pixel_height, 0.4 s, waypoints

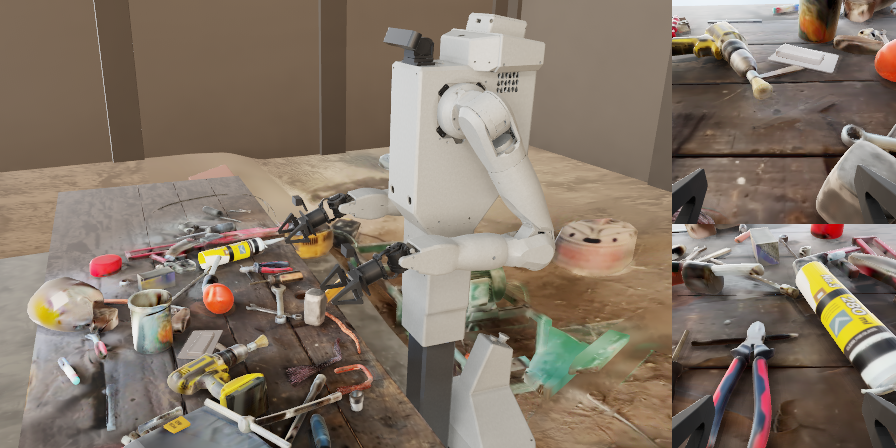R -169 772 2005, -86 39 -32, -33 2 94, 89. L -15 756 1539, -88 36 -32, -33 2 94, 89. Camera 871, 0 34 94, 100 0 0

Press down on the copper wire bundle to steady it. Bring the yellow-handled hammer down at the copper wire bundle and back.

R287236104505489495500 L332294115500500500492
